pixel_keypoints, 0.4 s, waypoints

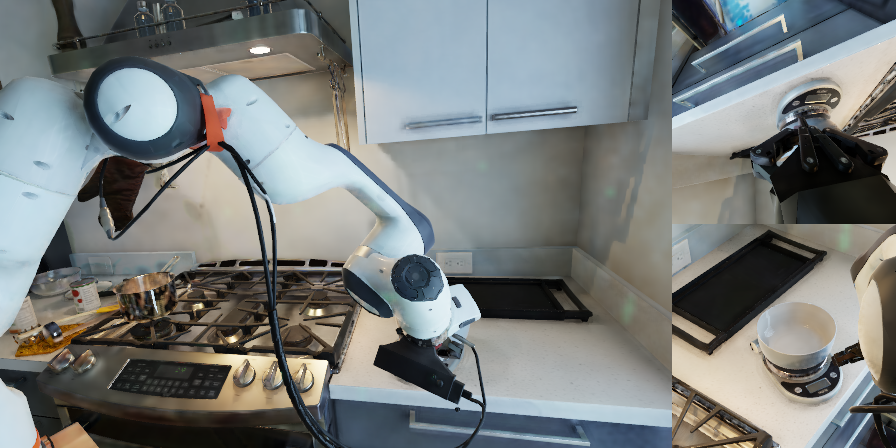R 202 269 752, 27 57 78, -85 -24 47, 0. Camera 523, -9 -97 -23

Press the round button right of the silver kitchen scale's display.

R592670523601703516592697516
